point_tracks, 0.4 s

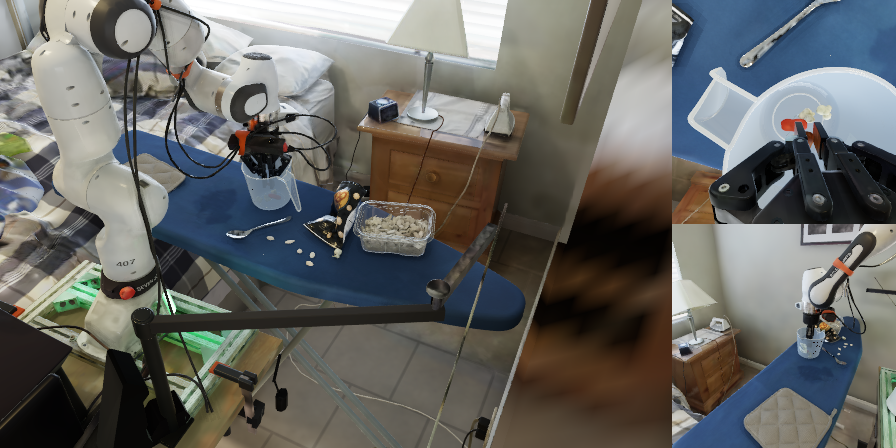R -178 -108 1554, 0 80 60, -98 -11 15, 14. Camera 914, 0 -79 -61
0: (265.0, 142.4, 1.482)
1: (274.7, 183.4, 1.551)
2: (262.1, 182.0, 1.556)

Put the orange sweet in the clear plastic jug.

0: (264.4, 141.8, 1.480)
1: (271.5, 182.5, 1.551)
2: (264.2, 181.7, 1.554)
